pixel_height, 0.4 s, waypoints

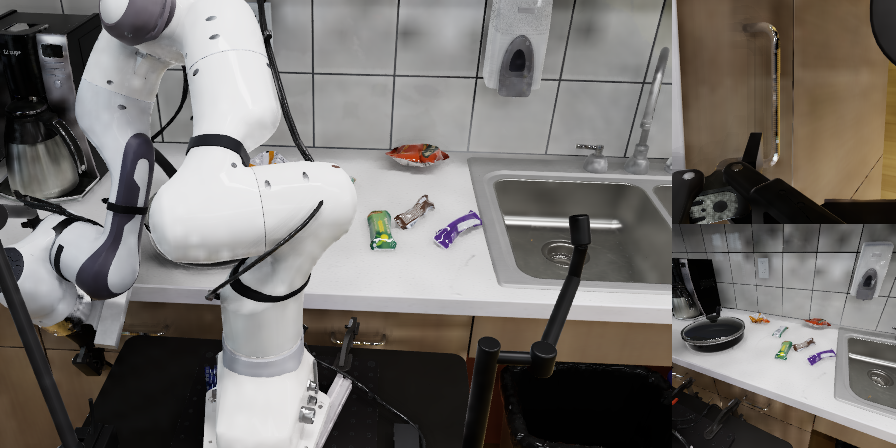R -410 869 971, 21 85 48, -5 50 -86, 87. Camera 950, 0 52 85, 100 -1 0

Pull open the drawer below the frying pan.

R124353042500499501500
